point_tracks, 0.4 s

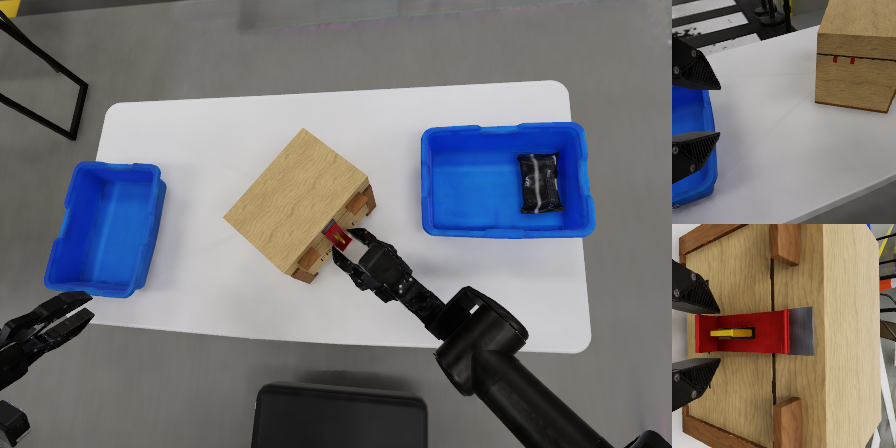R 19 39 797, -54 -41 73, 66 -75 7, 41. L -442 144 678, 44 -40 80, -25 80 54, 38. Camera 855, -17 -24 -96
0: (382.2, 272.4, 0.709)
1: (335.7, 254.2, 0.795)
2: (355.1, 232.0, 0.799)
10: (6.4, 352.2, 0.582)
11: (85.1, 317.6, 0.694)
12: (81.8, 294.8, 0.662)

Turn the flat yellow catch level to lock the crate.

0: (381.0, 272.4, 0.706)
1: (333.8, 253.9, 0.791)
2: (353.5, 231.2, 0.795)
10: (6.2, 352.1, 0.582)
11: (85.0, 317.5, 0.694)
12: (81.6, 294.7, 0.662)
